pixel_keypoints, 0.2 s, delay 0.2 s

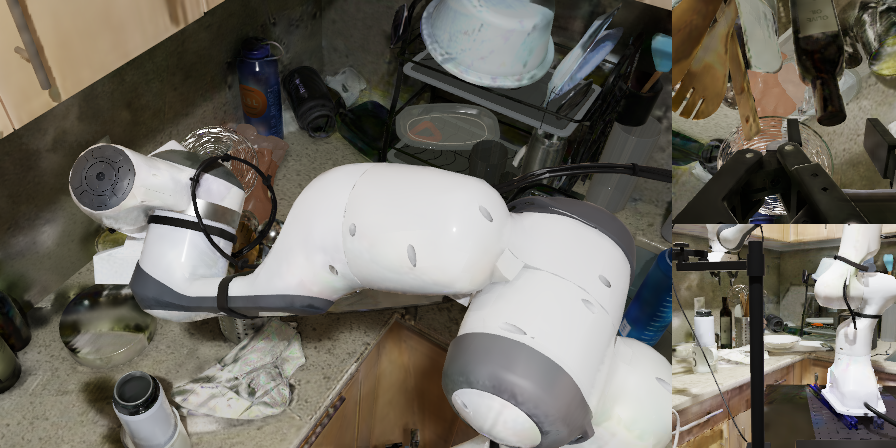R -255 -2 978, -5 14 99, -100 -2 -5, 46. Camera 1206, 0 -68 -73

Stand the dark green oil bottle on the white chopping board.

R311480531353497526316495530
